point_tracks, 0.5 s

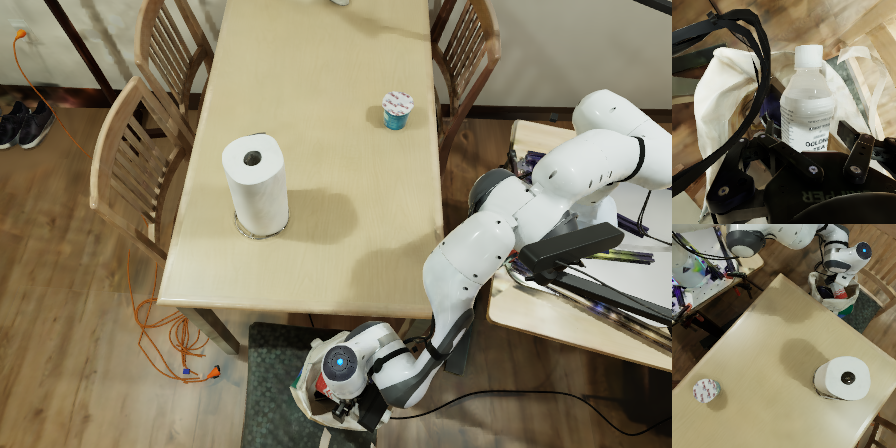R 51 446 1172, 13 52 85, -54 75 -38, 87. Camera 1144, 1 -46 -89
0: (351.3, 387.1, 1.071)
1: (366.7, 378.7, 1.193)
2: (344.9, 416.1, 1.152)

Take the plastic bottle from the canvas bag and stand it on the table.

0: (351.8, 388.0, 1.080)
1: (365.1, 378.9, 1.203)
2: (343.8, 416.2, 1.161)
